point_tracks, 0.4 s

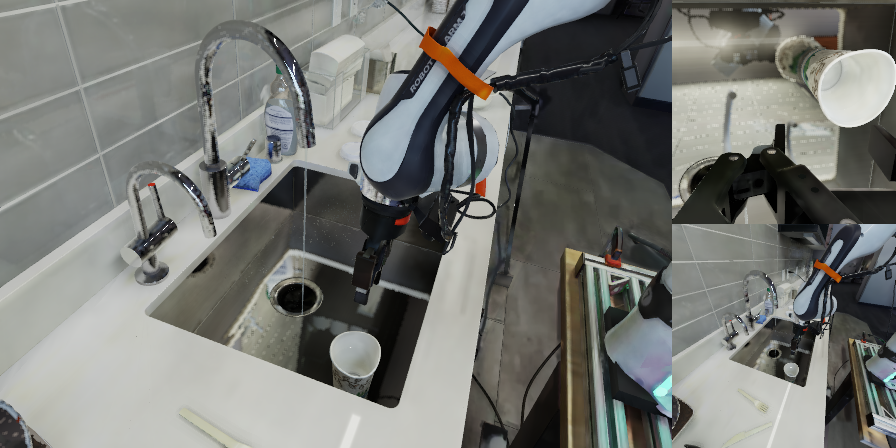R 52 107 723, -16 88 44, -36 37 -86, 64. Camera 708, 7 -80 -60
0: (382.2, 224.8, 0.670)
1: (374.5, 276.9, 0.759)
2: (359.2, 301.9, 0.687)

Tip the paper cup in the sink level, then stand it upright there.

0: (402.3, 200.3, 0.634)
1: (395.0, 256.1, 0.732)
2: (375.9, 286.8, 0.639)
